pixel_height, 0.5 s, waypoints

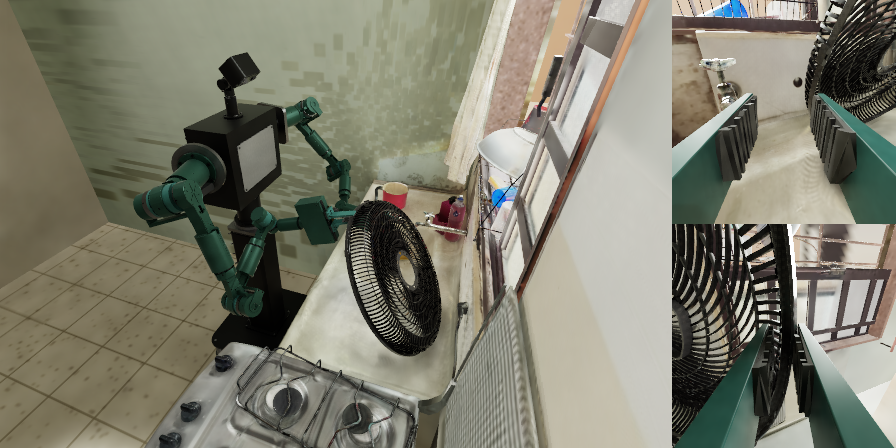R 47 558 854, 88 -34 -33, -32 -94 10, 13. L 238 782 1145, 73 -12 -67, -66 13 -74, 36. Camera 962, 0 56 83, 100 0 0

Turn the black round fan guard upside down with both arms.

R328232330499500496495 L389219185524519454501
